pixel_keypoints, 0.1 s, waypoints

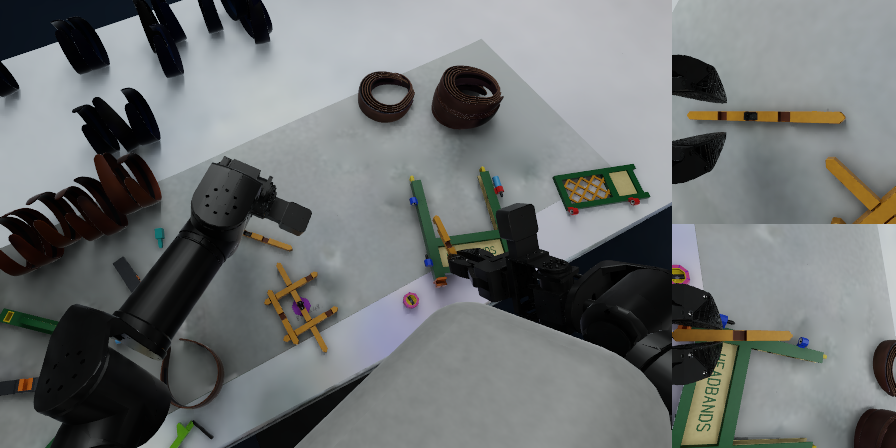R 237 64 795, -27 -16 95, 93 -31 22, 12. L -215 3 883, -24 29 93, -33 87 -36, 30. Camera 872, 0 -38 -93

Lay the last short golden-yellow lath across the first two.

R636568511596547511605541507 L404475500397519498409486501
